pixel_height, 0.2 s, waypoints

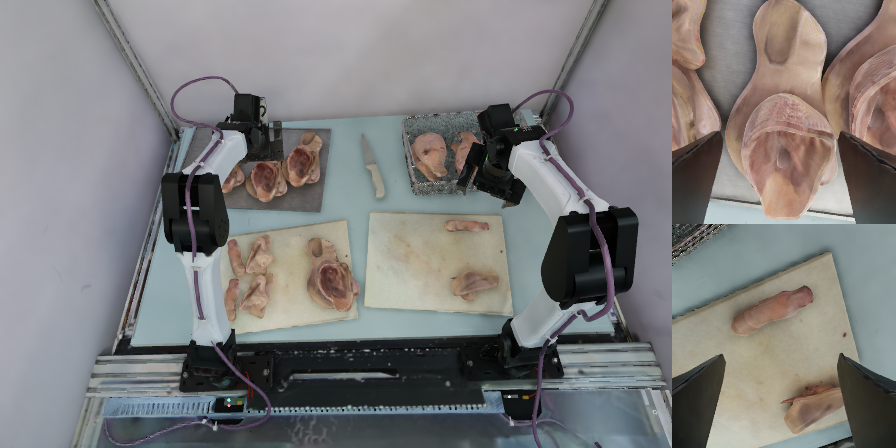R 297 784 553, 19 91 37, 89 0 -46, 83. L -254 840 745, -5 78 63, 100 3 4, 83. Camera 931, -5 85 53, 100 6 0

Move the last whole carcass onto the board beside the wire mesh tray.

R486195147501500500501 L235148115498491500501
